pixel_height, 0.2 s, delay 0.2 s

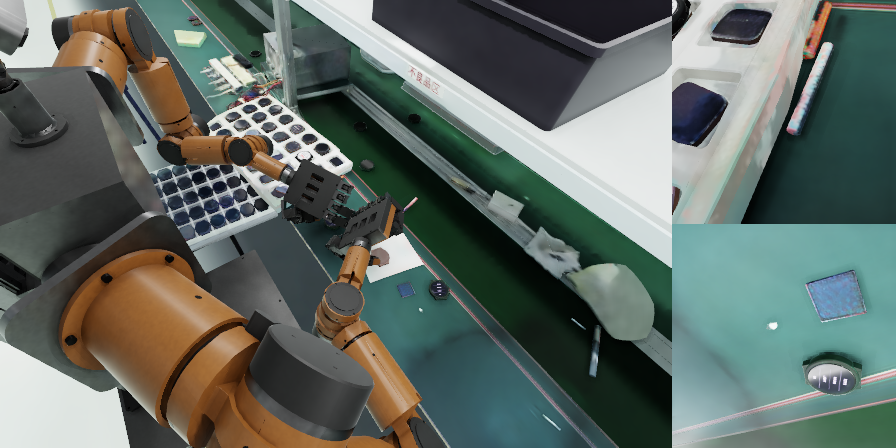R 127 756 485, 50 84 -21, -65 21 -73, 76, tips -95 -68 154, -122 -148 155, -98 -166 152, -38 -91 42, -19 -109 34. L -22 788 630, 11 90 42, 99 -14 6, 76, tips -95 68 154, -122 148 154, -97 167 151, -37 91 42, -19 109 35. Camera 823, 0 80 60, 100 0 0

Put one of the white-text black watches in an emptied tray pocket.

R384249067500500500499t500499499i500500500m500499500r500500500l500500500 L330216028502501499498t500500500i500500500m500500500r500500500l500500500
